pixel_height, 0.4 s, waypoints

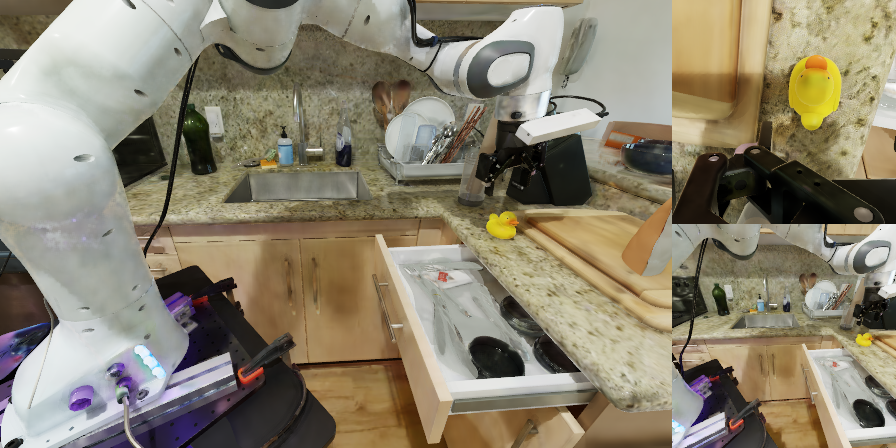R 404 223 599, 18 98 8, -97 19 -17, 87. Camera 346, 0 46 89, 100 0 0

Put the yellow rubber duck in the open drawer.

R501228021501505499501
